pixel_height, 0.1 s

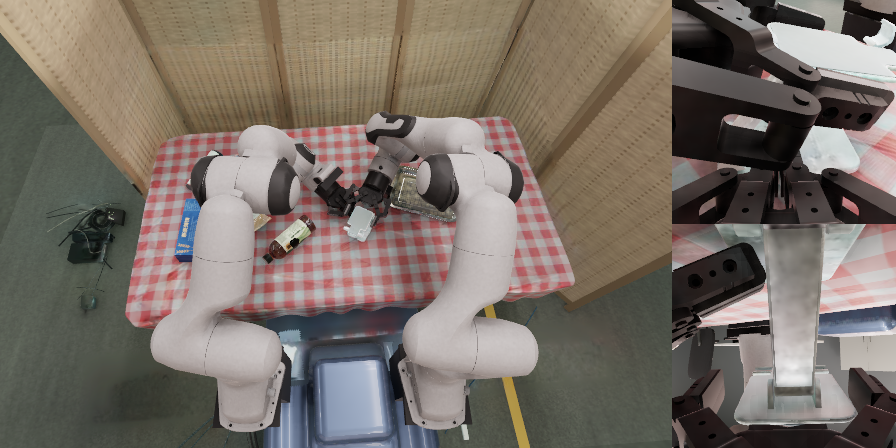R 67 1034 565, -44 30 -85, 89 -2 -46, 85. L 58 1093 612, 71 44 -55, -61 0 -79, 2. Camera 1120, 0 88 47, 100 0 0

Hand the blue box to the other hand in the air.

R359218094500500502501 L354218007501500501501
